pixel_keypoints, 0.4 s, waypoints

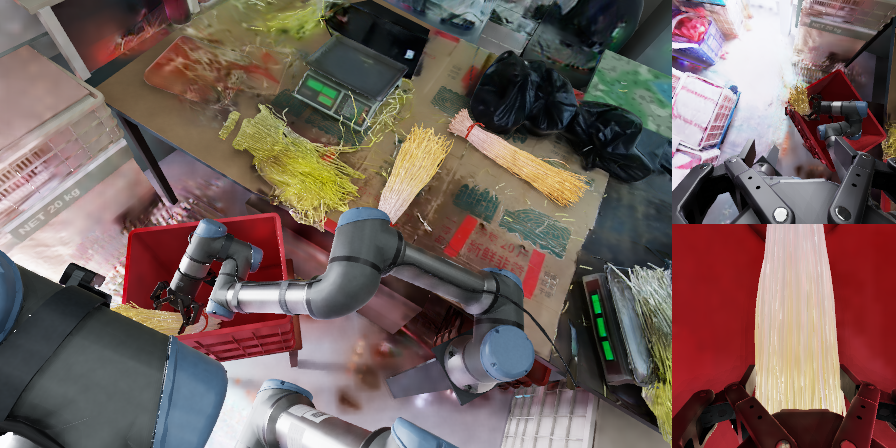R -472 284 1028, -44 89 9, 87 45 -19, 88. L -324 134 433, -42 31 85, 32 -83 46, 88. Camera 1060, 9 -46 -88

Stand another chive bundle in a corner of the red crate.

R353549434320597437350623438 L198661500256607500195740500
